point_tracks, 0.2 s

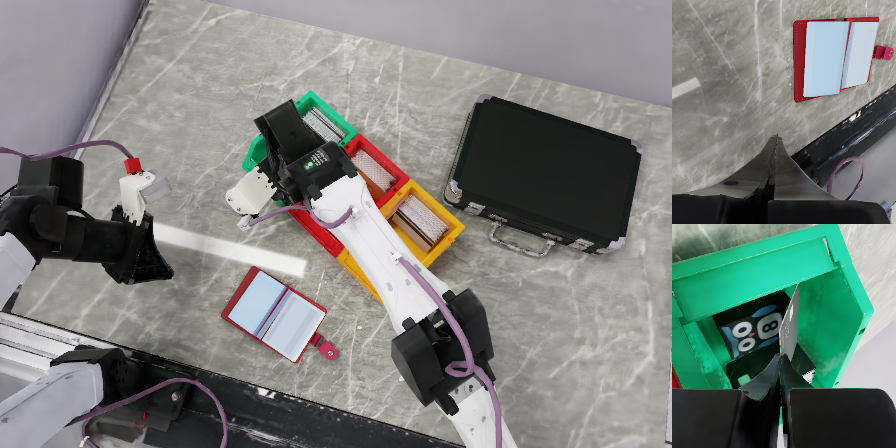R -76 -118 758, -36 -12 93, -61 -72 -33, 1. L -260 67 669, 61 13 78, 72 32 -62, 0. Camera 766, 0 -27 -96
0: (314.1, 154.0, 0.647)
1: (296.2, 160.5, 0.762)
2: (288.6, 151.3, 0.755)
10: (83.5, 263.2, 0.575)
11: (169.9, 270.4, 0.663)
12: (163.7, 265.4, 0.675)

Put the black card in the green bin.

0: (314.0, 154.0, 0.647)
1: (296.0, 160.4, 0.761)
2: (288.6, 151.5, 0.755)
10: (83.5, 263.2, 0.575)
11: (169.9, 270.5, 0.663)
12: (163.7, 265.5, 0.675)
